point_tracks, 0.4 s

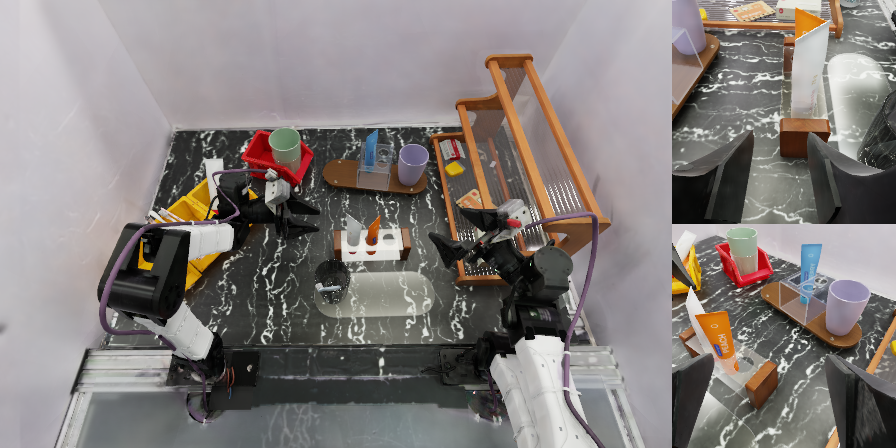R 237 -3 719, -60 -71 37, 80 -52 30, 90. L -51 -11 833, 100 -2 8, 6 85 -53, 40. Camera 849, -2 -51 -86
0: (496.8, 266.6, 0.674)
1: (432.5, 237.0, 0.702)
2: (469.9, 209.1, 0.735)
10: (263.4, 220.2, 0.824)
11: (314.8, 230.1, 0.817)
12: (314.1, 208.7, 0.849)

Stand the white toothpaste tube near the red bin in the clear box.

0: (496.8, 266.7, 0.674)
1: (432.4, 237.1, 0.703)
2: (470.0, 209.1, 0.735)
10: (245.2, 215.9, 0.802)
11: (300.7, 219.8, 0.824)
12: (289.6, 195.7, 0.872)
